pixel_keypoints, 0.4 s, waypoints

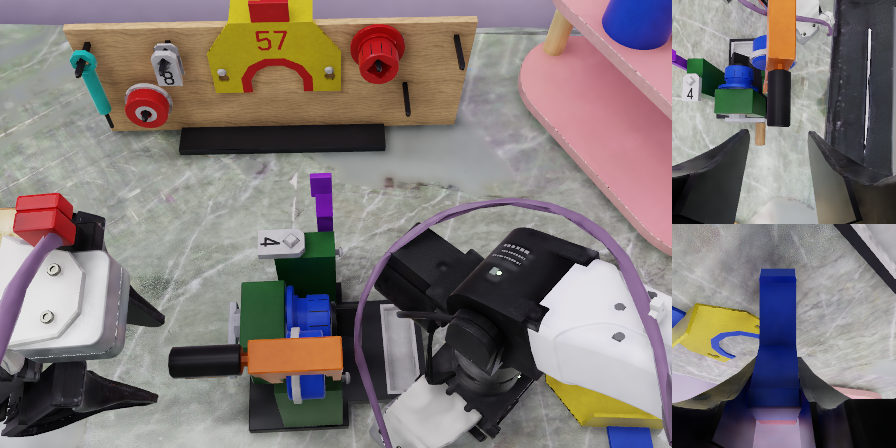R 165 133 635, 14 43 89, -70 -59 40, 26. L -124 84 412, 82 21 53, 4 90 -43, 49. Camera 706, -1 -51 -86

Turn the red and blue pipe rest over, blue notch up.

R686643479683713489655677480 L115661500303773502312624498
